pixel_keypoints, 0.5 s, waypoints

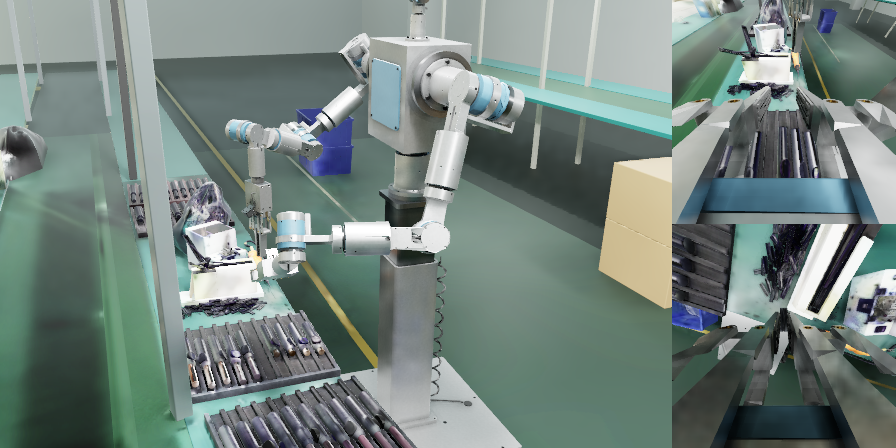R -223 80 2004, 1 94 34, -62 -26 74, 9. L -183 137 1743, -25 19 95, 95 -11 28, 35. Base. Camera 920, 0 -94 -34

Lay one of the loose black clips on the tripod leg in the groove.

R407482518410539518409536516 L438570500443576501419581499 B500500500
